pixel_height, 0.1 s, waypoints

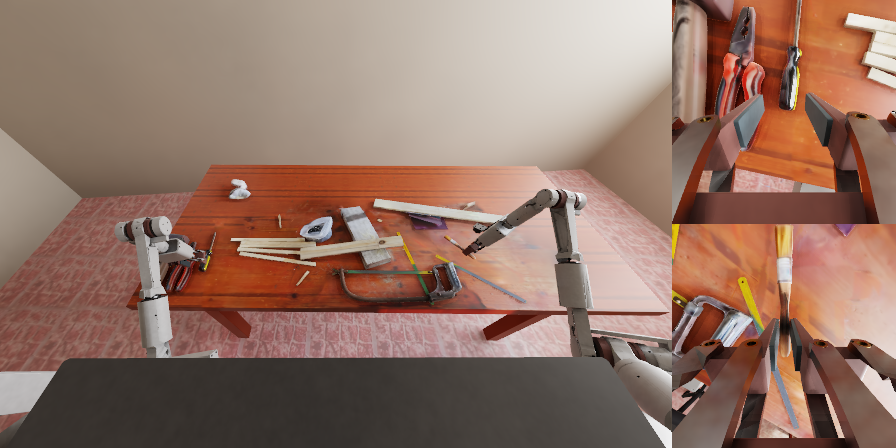R 484 705 463, -12 98 16, 80 0 60, 12. L -498 708 416, -7 95 30, 97 0 23, 47. Base. Camera 768, 0 77 64, 100 0 0

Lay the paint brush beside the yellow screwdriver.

R469249072500501500488 L195261068500493500501 B500500499
